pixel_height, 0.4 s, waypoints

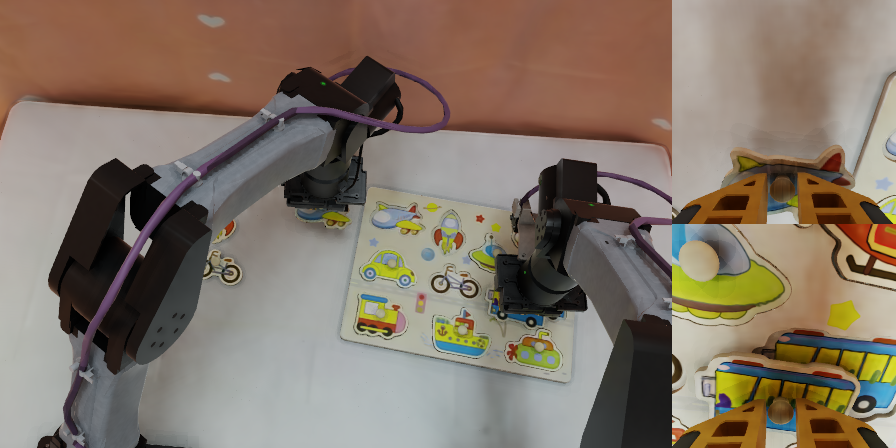R 240 789 204, 0 100 -1, 100 0 -6, 11. L -19 754 332, -5 100 7, 100 6 -5, 11. Camera 813, 0 93 37, 100 0 0

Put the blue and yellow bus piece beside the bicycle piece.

R506288076500500500489 L288192075500500500489
